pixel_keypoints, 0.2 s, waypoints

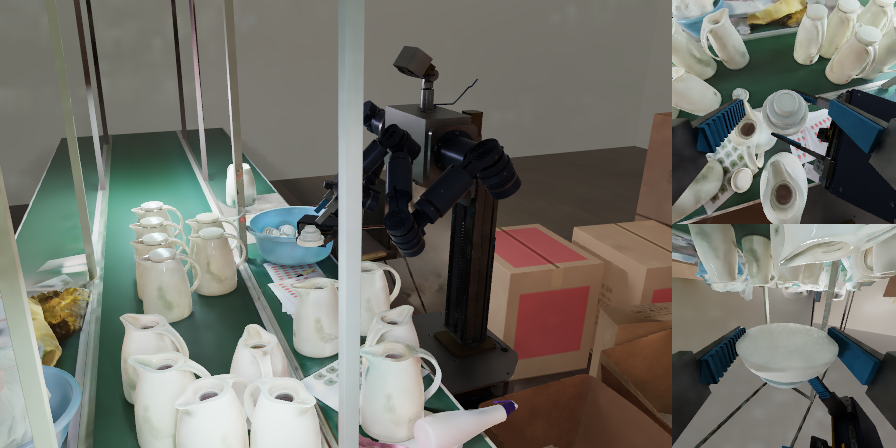R -71 49 1740, -31 33 -89, 95 10 -29, 77. L -47 -29 1707, -66 72 20, -9 -34 94, 81. Camera 926, 0 -94 -34

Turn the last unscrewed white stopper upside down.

R488504501467523497485526504 L511440500483478498485493502
